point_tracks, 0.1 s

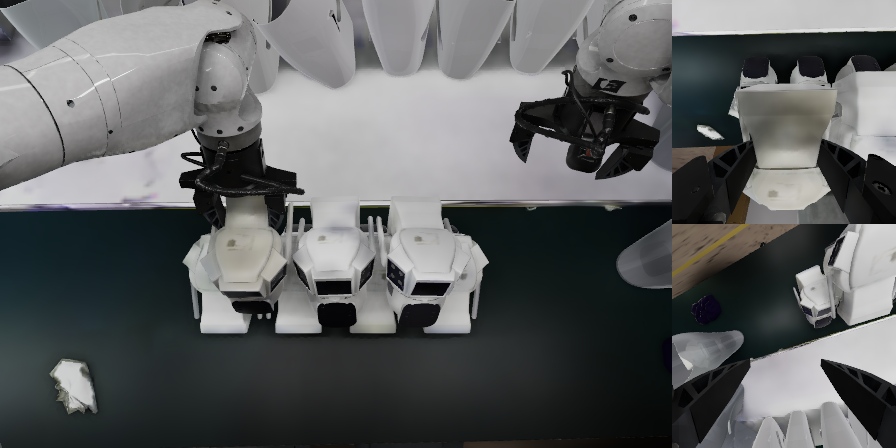R 301 -85 634, 11 43 90, -93 -27 24, 90. L -124 5 688, 0 68 73, 100 0 -1, 65. Camera 851, 0 -34 -94
0: (598.8, 99.0, 0.526)
1: (608.8, 169.5, 0.620)
2: (521.6, 149.6, 0.647)
10: (236.0, 162.4, 0.600)
11: (278.7, 227.5, 0.688)
12: (219.6, 227.4, 0.688)

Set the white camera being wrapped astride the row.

0: (598.7, 99.2, 0.526)
1: (608.6, 169.6, 0.620)
2: (521.6, 149.8, 0.647)
10: (238.0, 162.0, 0.610)
11: (266.1, 226.5, 0.697)
12: (234.9, 226.4, 0.697)
